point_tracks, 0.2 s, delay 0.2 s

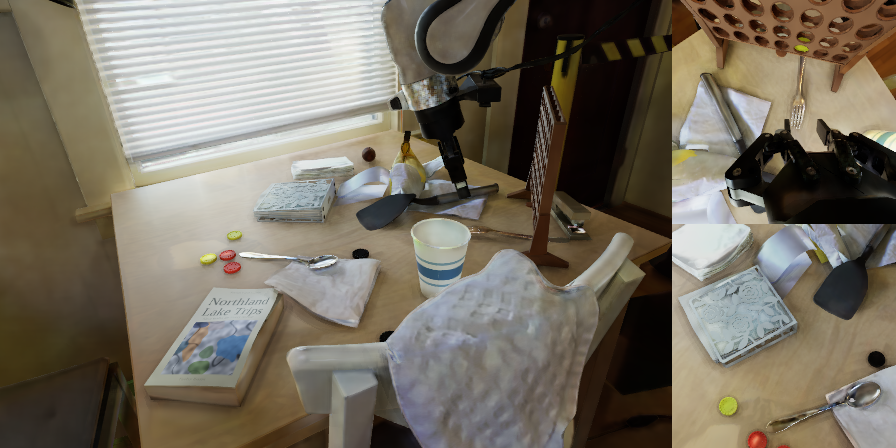R 235 -68 801, 39 84 38, -14 46 -87, 45. Camera 439, -8 -88 -48
0: (442.9, 128.0, 0.755)
1: (460.2, 180.8, 0.829)
2: (464.2, 194.4, 0.772)

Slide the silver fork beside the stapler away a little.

0: (442.6, 140.3, 0.766)
1: (461.0, 192.1, 0.837)
2: (460.8, 206.6, 0.782)
